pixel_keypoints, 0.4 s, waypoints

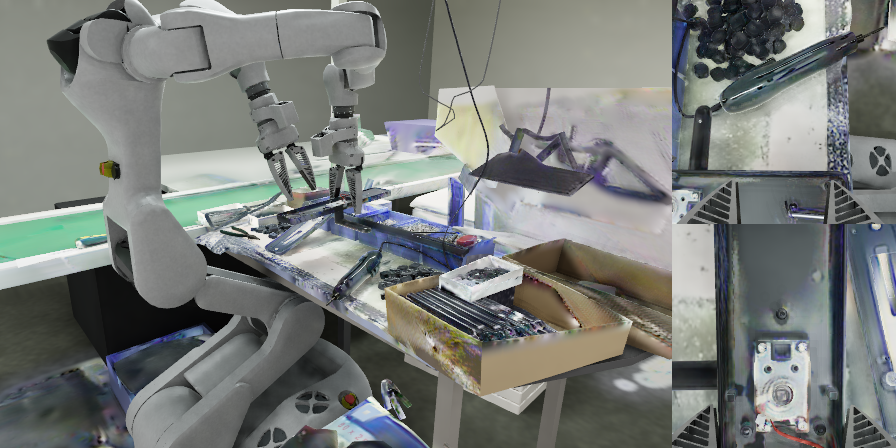R 26 -50 1293, 3 95 32, -63 -23 74, 88. L -87 -84 1165, 38 91 14, -75 40 -52, 61. Camera 459, 1 -96 -29

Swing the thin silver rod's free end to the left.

R508409500518478511502470489 L447383504453458506477443504
